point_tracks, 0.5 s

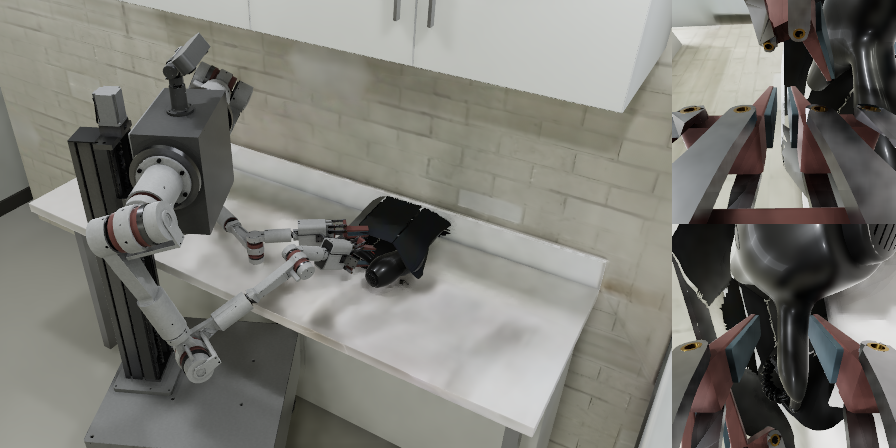R 93 93 2016, 67 6 74, -40 87 29, 44. L 79 21 2006, 100 -5 5, 1 81 59, 9. Camera 1290, 0 -83 -56
0: (340.5, 254.7, 1.927)
1: (372.0, 246.3, 2.007)
2: (363.1, 265.1, 2.025)
10: (321.9, 233.5, 1.999)
11: (362.9, 235.3, 2.014)
12: (363.0, 227.3, 1.997)

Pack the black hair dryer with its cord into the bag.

0: (335.6, 255.0, 1.908)
1: (367.4, 246.1, 1.989)
2: (358.4, 265.4, 2.007)
10: (322.0, 233.5, 1.999)
11: (362.9, 234.3, 2.012)
12: (363.0, 228.3, 1.999)
